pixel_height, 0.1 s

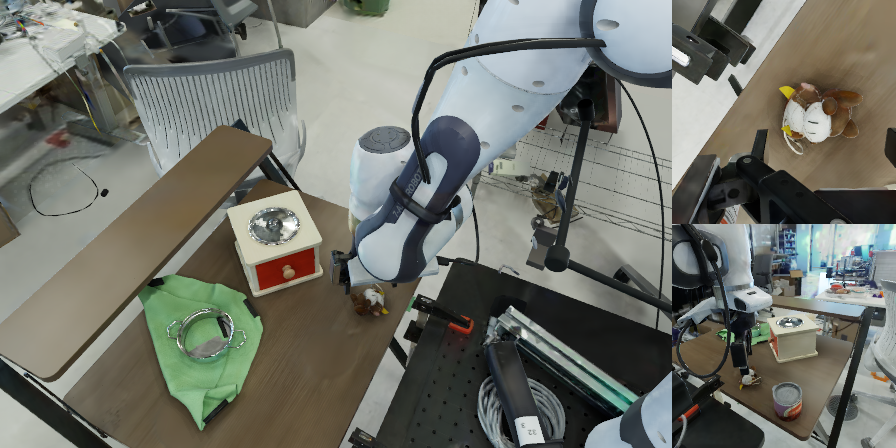R 62 767 545, -1 100 0, -98 -1 -19, 85. Camera 829, 0 74 68, 100 0 0

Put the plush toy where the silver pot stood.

R368299021500500500499
